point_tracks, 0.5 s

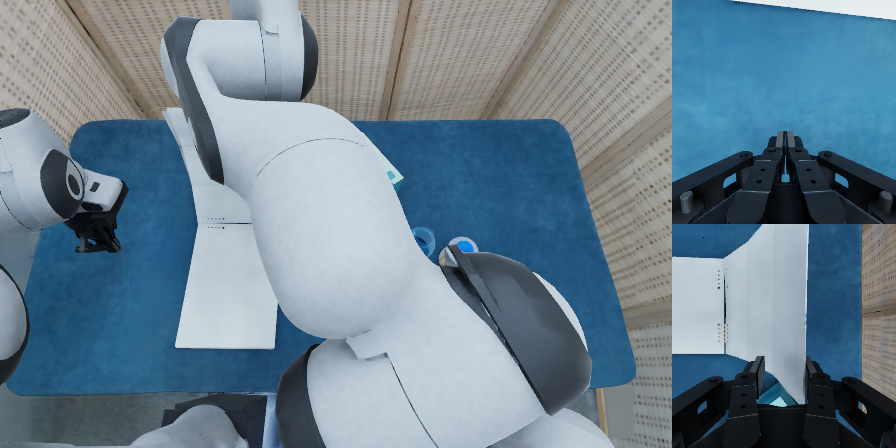R -148 -203 715, -20 32 92, 1 -94 33, 34. L -483 45 772, -2 60 80, -1 80 -60, 1. Camera 838, 2 -37 -93
0: (262.7, 80.7, 0.604)
1: (260.8, 133.9, 0.706)
2: (262.9, 111.0, 0.724)
10: (81.8, 210.0, 0.676)
11: (110.2, 249.2, 0.766)
12: (113.9, 240.9, 0.779)

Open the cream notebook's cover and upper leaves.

0: (260.6, 79.8, 0.624)
1: (260.1, 130.6, 0.728)
2: (262.1, 108.0, 0.744)
10: (81.8, 210.0, 0.676)
11: (110.2, 248.9, 0.767)
12: (113.8, 241.2, 0.778)
